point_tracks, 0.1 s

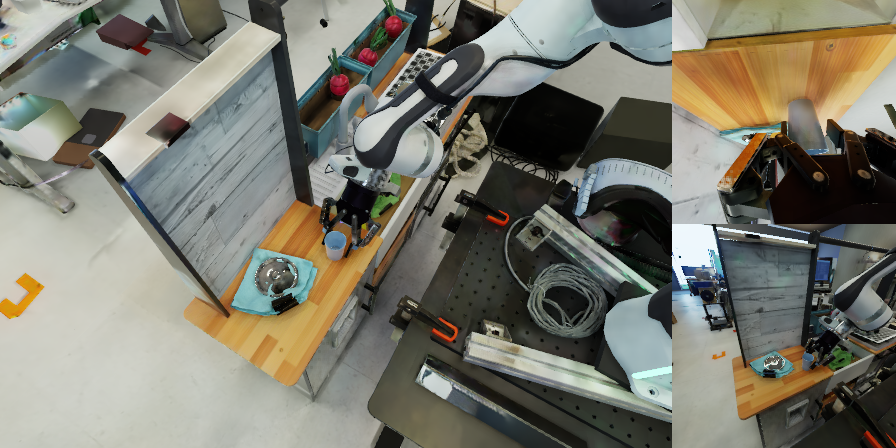R 3 53 913, -37 87 33, 83 47 -29, 54. Camera 848, 0 -52 -86
0: (357.8, 200.7, 0.873)
1: (323.7, 239.5, 0.924)
2: (351.0, 255.4, 0.902)

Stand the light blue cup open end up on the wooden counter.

0: (358.4, 200.7, 0.873)
1: (319.7, 236.7, 0.928)
2: (356.3, 258.2, 0.899)
